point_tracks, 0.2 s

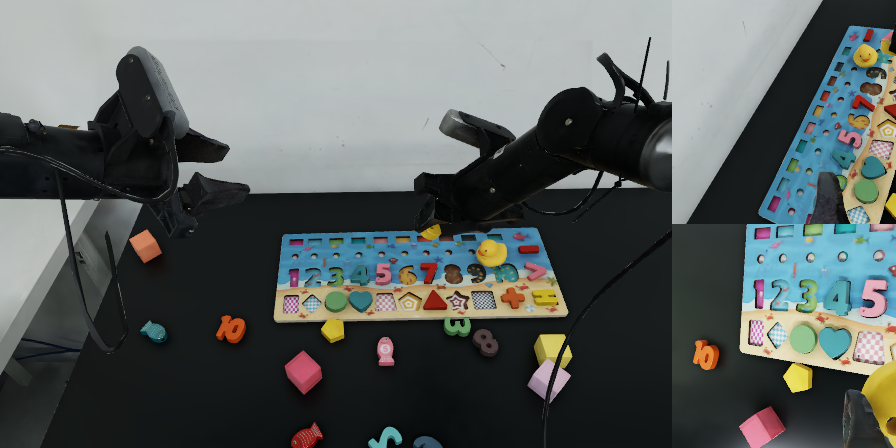R 124 -1 606, -44 40 81, 90 23 37, 27. L -111 -51 483, 70 -1 71, 44 79 -42, 49. Camera 642, -5 -68 -73
0: (503.2, 177.8, 0.509)
1: (419.2, 218.7, 0.597)
2: (449.7, 227.3, 0.615)
10: (99.7, 163.6, 0.397)
11: (237.7, 199.2, 0.469)
12: (213.9, 147.8, 0.498)

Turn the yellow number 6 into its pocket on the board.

0: (481.4, 185.6, 0.542)
1: (420.7, 227.8, 0.640)
2: (433.9, 230.7, 0.645)
10: (99.0, 166.8, 0.399)
11: (236.6, 201.6, 0.471)
12: (212.5, 150.2, 0.500)
